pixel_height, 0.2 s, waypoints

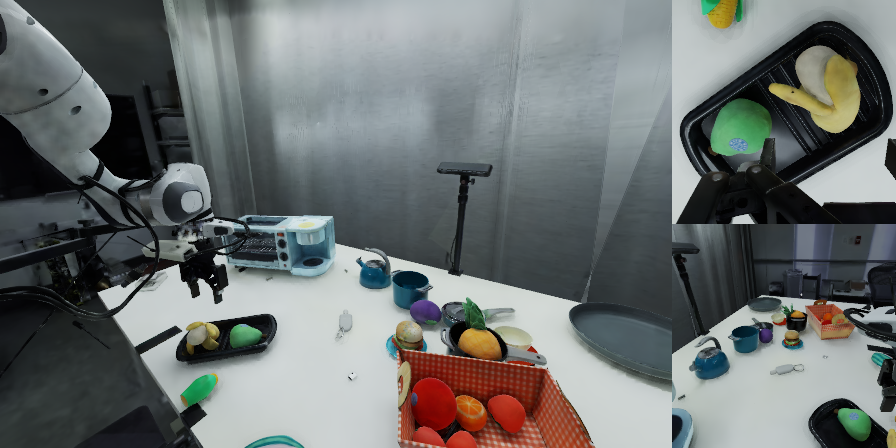R -364 372 631, -3 100 -6, -91 0 42, 80. Camera 515, -2 29 96, 100 7 0

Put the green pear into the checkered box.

R223303127486561488499
